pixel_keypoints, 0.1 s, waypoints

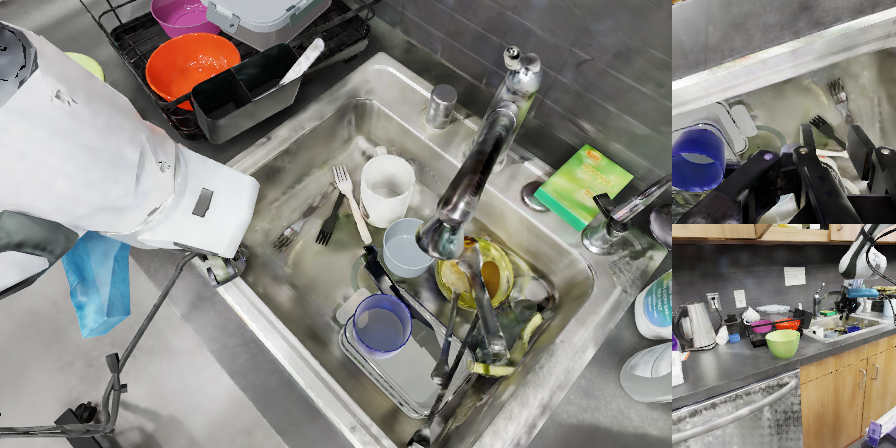R -123 23 515, 15 28 95, -44 -84 31, 30. Camera 560, 0 -45 -89

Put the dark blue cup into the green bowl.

R380510498424574502410524497
